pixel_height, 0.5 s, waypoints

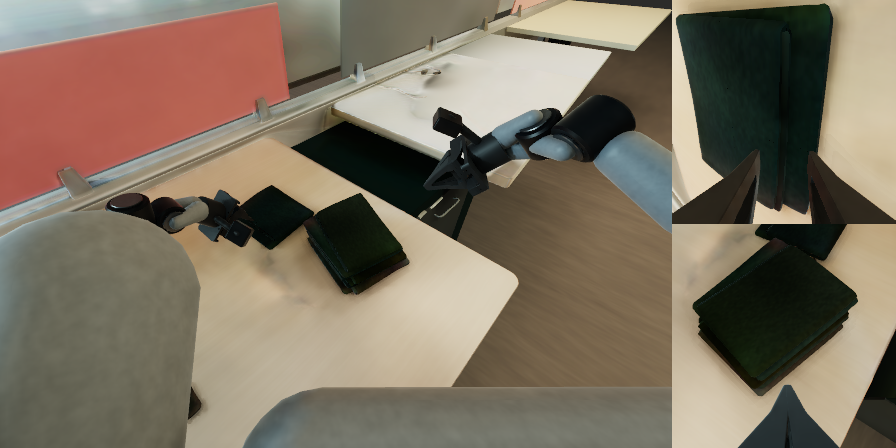R 171 350 459, -69 71 17, 23 -1 97, 0. L -230 508 522, 43 77 46, -52 63 -58, 29. Base. Camera 546, -2 70 71, 100 2 0

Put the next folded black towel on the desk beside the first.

R430185196499500500500 L240210114501509500501 B500500500
